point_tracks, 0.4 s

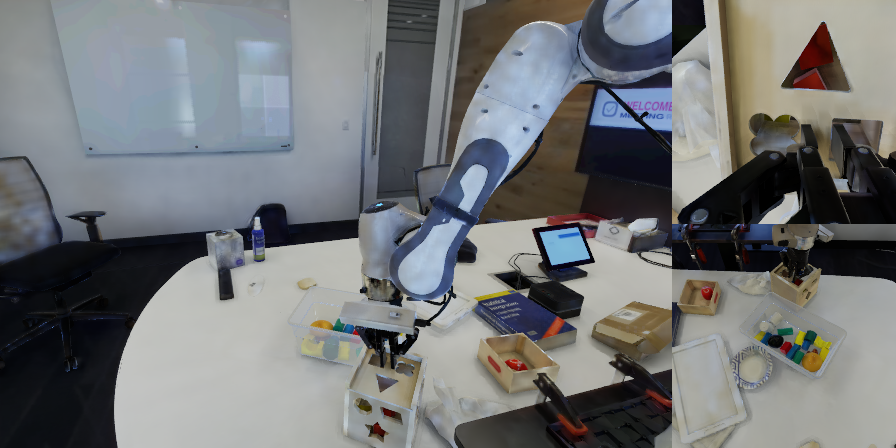R 112 293 741, 10 95 30, -92 -3 40, 18. Camera 669, 2 -94 -34
0: (385.3, 311.8, 0.705)
1: (397.1, 362.4, 0.733)
2: (379.7, 359.0, 0.749)

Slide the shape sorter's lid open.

0: (384.5, 313.7, 0.707)
1: (395.0, 364.0, 0.736)
2: (377.8, 360.3, 0.751)
